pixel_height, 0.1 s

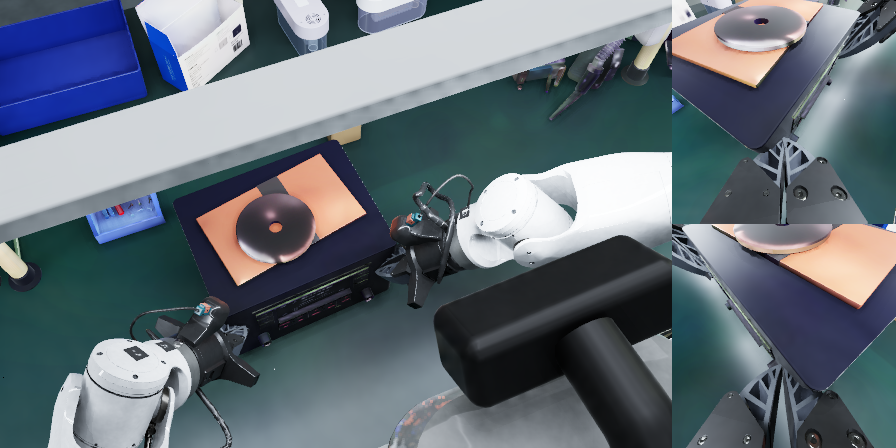R 73 854 397, -62 78 11, 22 3 98, 0. L -130 845 302, 34 77 55, 86 -2 -51, 0. Camera 951, 0 87 49, 100 0 0

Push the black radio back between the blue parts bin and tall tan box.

R381258108503501501500 L233324110501499502501
